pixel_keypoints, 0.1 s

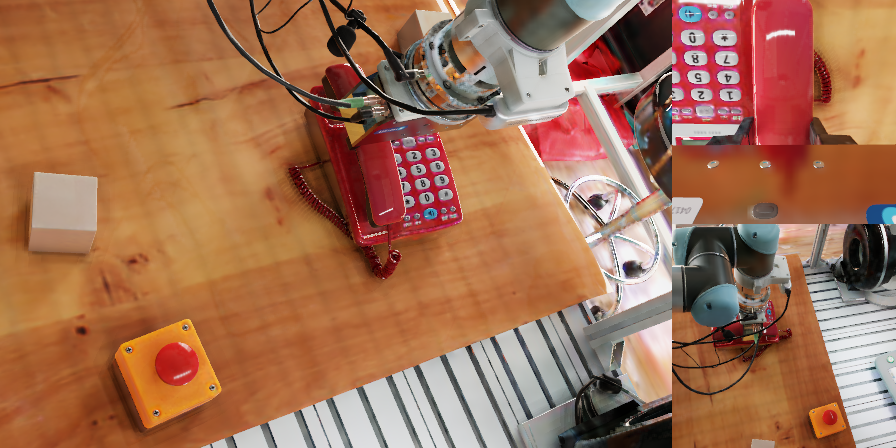R 40 -97 863, -43 29 85, -85 18 -49, 48. Camera 762, 39 -40 -83

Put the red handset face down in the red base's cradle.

R595306503549372491531375516
